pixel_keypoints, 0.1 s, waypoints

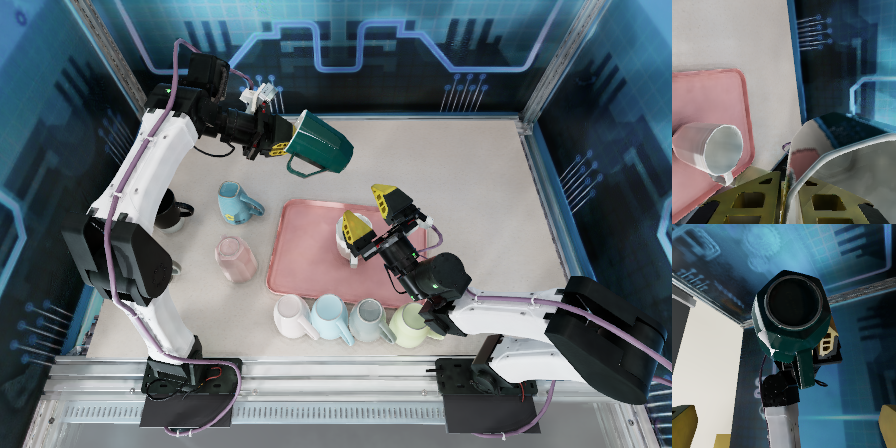R 46 -36 672, -58 -81 10, -46 43 77, 93. L -78 -154 717, 88 15 45, 47 -32 -82, 7. Camera 850, -1 -50 -87

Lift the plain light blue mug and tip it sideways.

R568566511532473509515514531 L393365504453394534448401521
